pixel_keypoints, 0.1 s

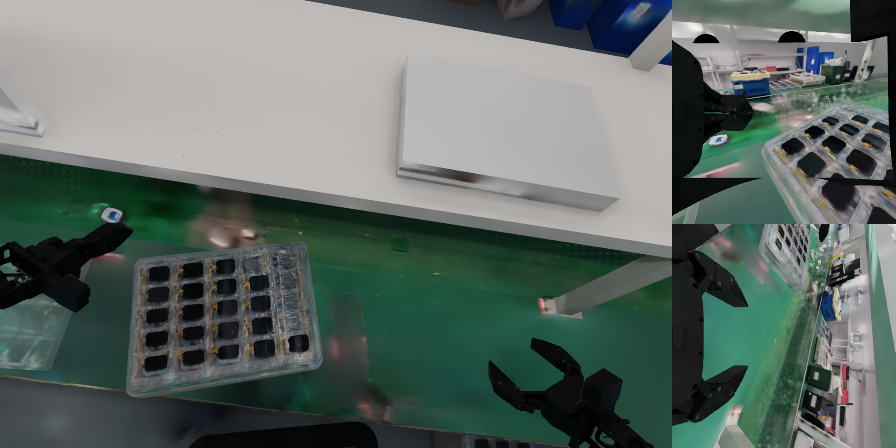R 347 256 795, -41 -40 82, 90 -31 30, 108. L -457 14 828, 38 -40 83, -35 77 53, 0. Camera 912, 11 -46 -88

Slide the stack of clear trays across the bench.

R711737516637693508683654510 L236550500288515500289505500
